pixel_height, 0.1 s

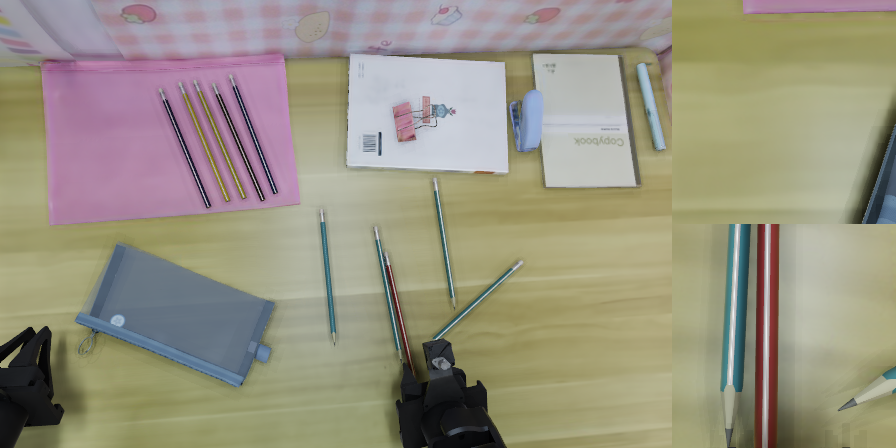R 147 608 -83, -10 86 50, 98 -1 21, 31. L -313 555 -37, -4 65 76, 100 0 5, 15. Camera 624, 6 98 18, 100 -6 0

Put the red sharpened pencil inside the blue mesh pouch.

R415371011498501501499 L036338068500500500499
